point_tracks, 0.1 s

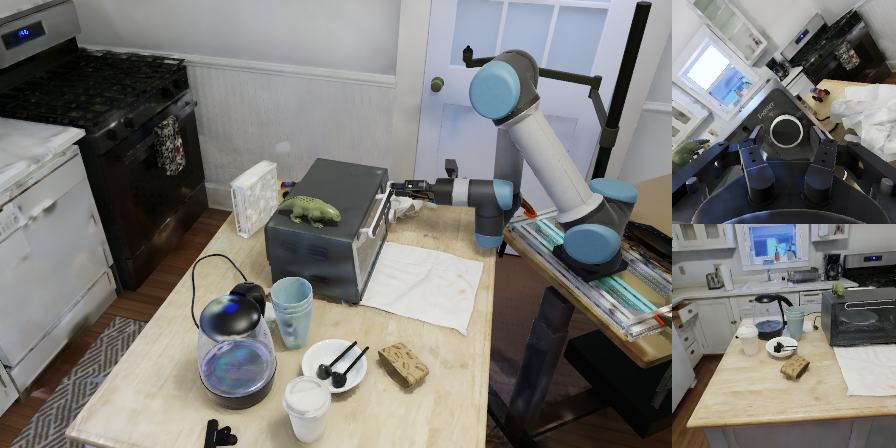R 169 -95 1490, -94 -7 33, 31 19 93, 58. Camera 951, 0 -81 -58
0: (440.9, 191.7, 1.451)
1: (394.3, 186.0, 1.454)
2: (400.0, 193.2, 1.527)

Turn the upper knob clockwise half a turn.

0: (438.5, 191.3, 1.453)
1: (391.9, 185.6, 1.455)
2: (397.8, 192.8, 1.528)
